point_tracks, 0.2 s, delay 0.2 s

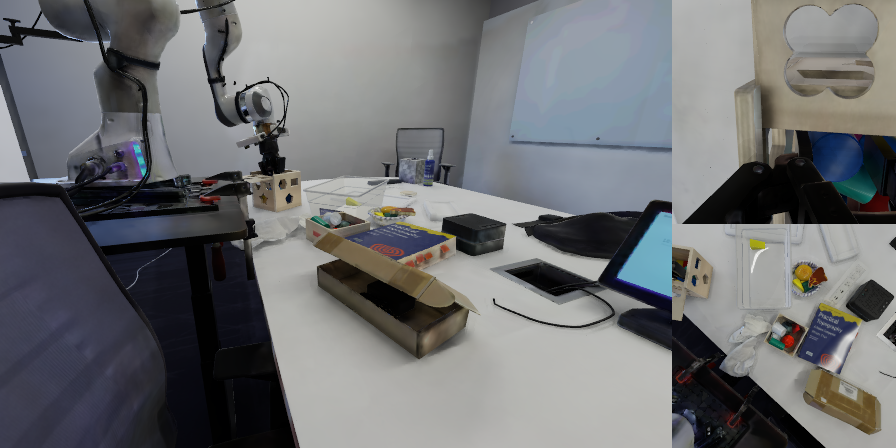R -236 -161 1177, 15 98 14, -77 2 64, 37. Camera 315, 0 -95 -31
0: (269.6, 151.3, 1.160)
1: (280.0, 181.8, 1.159)
2: (270.6, 183.4, 1.196)

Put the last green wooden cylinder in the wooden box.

0: (267.7, 131.5, 1.137)
1: (280.9, 162.1, 1.128)
2: (266.2, 165.3, 1.186)
